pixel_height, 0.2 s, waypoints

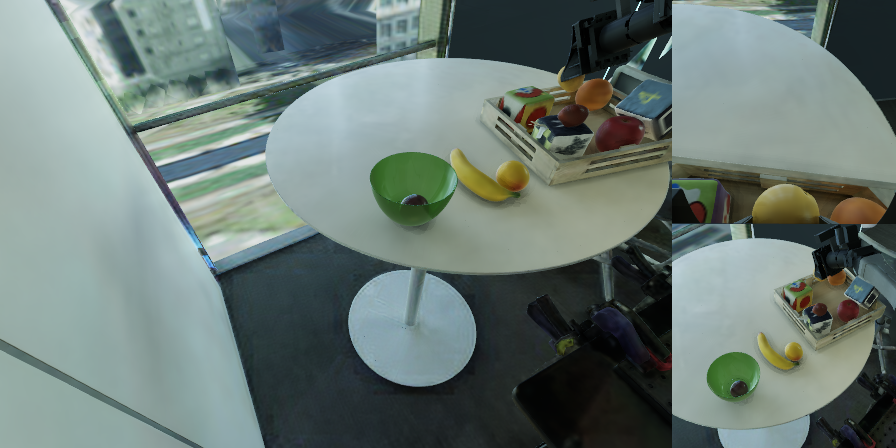R 508 346 753, -20 58 79, 96 -5 29, 49. Camera 457, -7 72 69, 100 9 0

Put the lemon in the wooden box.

R571086085494500499496
